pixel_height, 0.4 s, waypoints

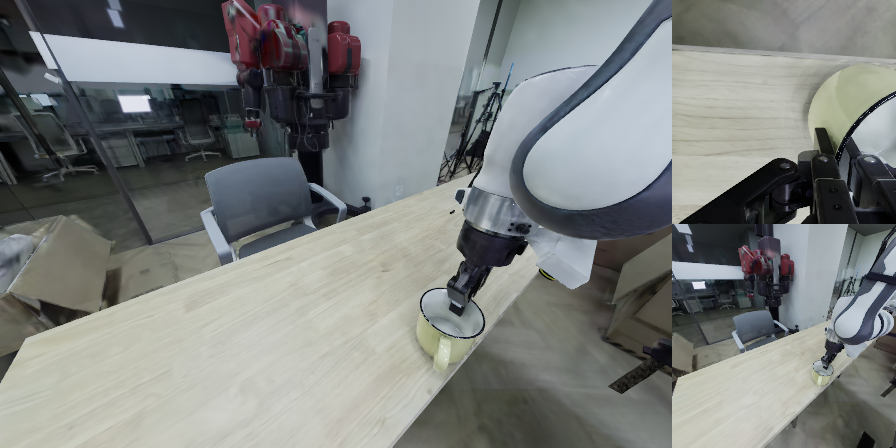R 216 325 259, -7 100 -6, -77 -9 -63, 10. Camera 393, -1 50 86, 100 1 0

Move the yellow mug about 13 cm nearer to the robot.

R459308063500500500490
